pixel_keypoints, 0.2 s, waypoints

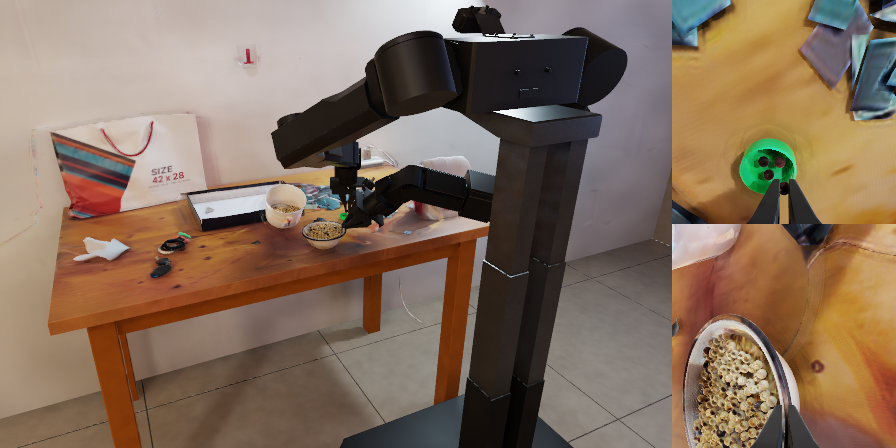R 26 2 1367, -70 51 51, 72 49 49, 3. L 34 -46 1520, 0 88 47, 100 0 0, 4. Camera 598, 0 -92 -40

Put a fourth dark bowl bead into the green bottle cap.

R542466500508499502512503499 L511422499512478499507478499
